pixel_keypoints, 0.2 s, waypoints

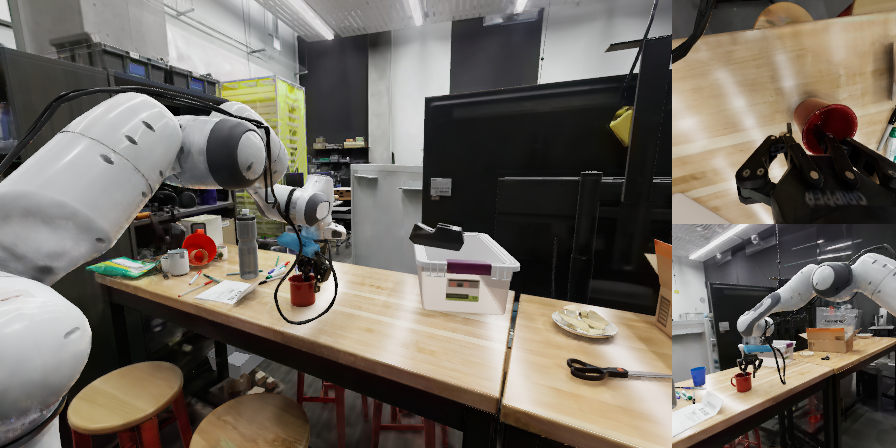R -74 192 1033, -9 96 26, -74 -24 63, 44. Camera 448, -1 -98 -19

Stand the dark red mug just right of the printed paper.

R480523490485584489469572495
